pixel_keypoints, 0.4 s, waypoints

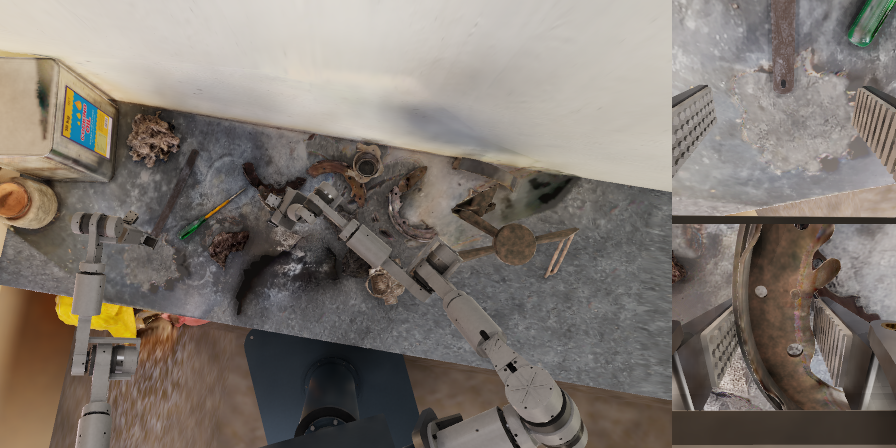R -161 -51 1391, -30 -10 95, 51 -86 7, 42. L -545 28 1384, 0 9 100, 90 43 -4, 78. Camera 1488, -1 -10 -99

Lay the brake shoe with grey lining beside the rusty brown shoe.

R445490500435492502438483500 L287510500322527500289503500
